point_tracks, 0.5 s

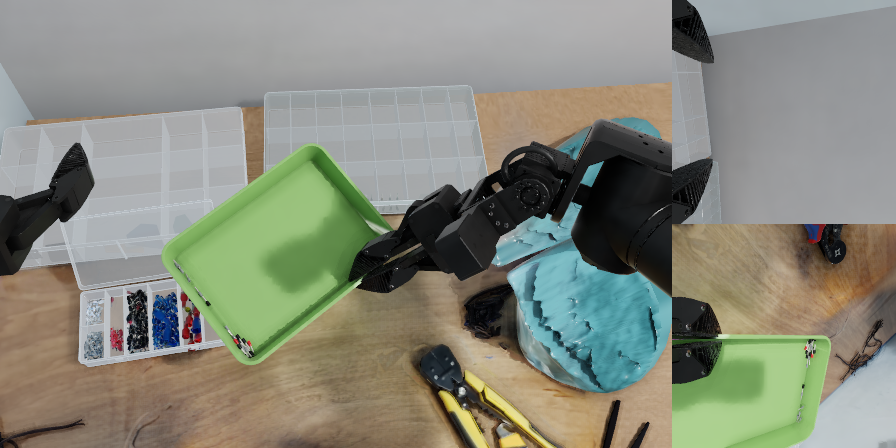R 27 66 823, -70 44 56, -59 -80 -10, 2. L -307 -86 688, 7 -69 72, 100 5 -5, 92. Camera 874, 0 -51 -86
0: (435.4, 235.8, 0.756)
1: (363.3, 285.4, 0.824)
2: (352.8, 271.1, 0.821)
10: (-17.9, 220.0, 0.601)
11: (89.2, 141.9, 0.685)
12: (-18.2, 137.1, 0.691)

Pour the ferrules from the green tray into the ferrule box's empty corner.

0: (454.4, 289.4, 0.782)
1: (365.4, 313.0, 0.839)
2: (360.1, 298.6, 0.834)
10: (-17.7, 219.9, 0.601)
11: (89.4, 141.9, 0.685)
12: (-18.0, 137.1, 0.691)
